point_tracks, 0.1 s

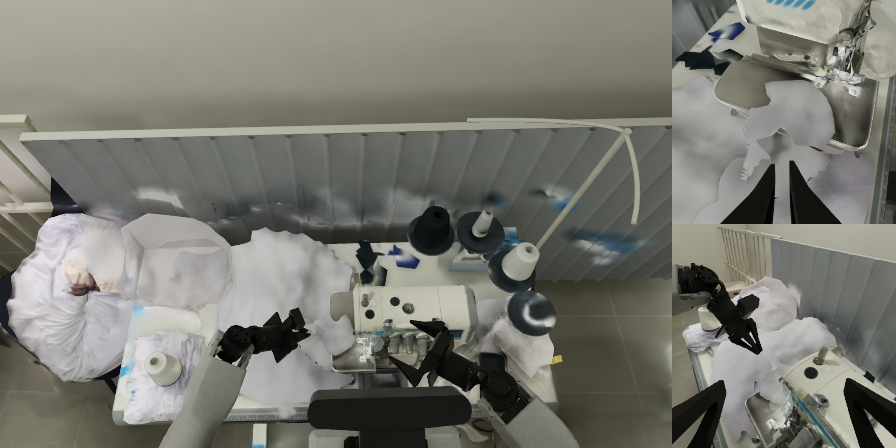R 146 251 1022, -81 -35 48, 55 -73 39, 89. L -79 278 1210, 72 6 69, 39 79 -48, 10. Camera 1250, -1 -49 -87
0: (456.4, 369.3, 0.964)
1: (391.5, 363.1, 1.000)
2: (416.7, 320.8, 1.043)
10: (265.9, 338.9, 1.127)
11: (307.0, 339.2, 1.203)
12: (302.6, 328.5, 1.218)

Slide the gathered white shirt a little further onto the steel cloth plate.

0: (456.3, 369.3, 0.964)
1: (391.3, 363.3, 1.000)
2: (416.8, 320.6, 1.043)
10: (271.7, 334.5, 1.132)
11: (311.2, 333.7, 1.211)
12: (308.3, 326.4, 1.220)
